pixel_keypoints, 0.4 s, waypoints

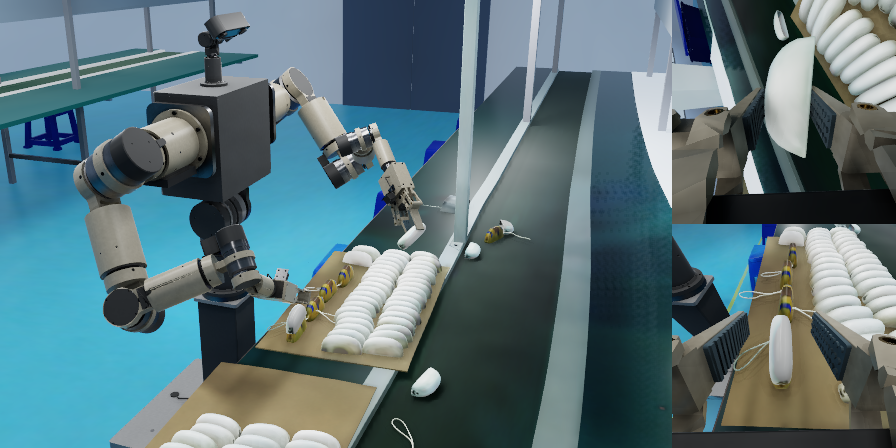R -102 172 1726, 23 20 95, 96 9 -25, 52. L 197 15 1837, 29 83 -47, -39 55 74, 34. Camera 861, 0 -94 -34

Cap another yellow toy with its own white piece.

R441600500442607501472612499 L542446495553508486554501499
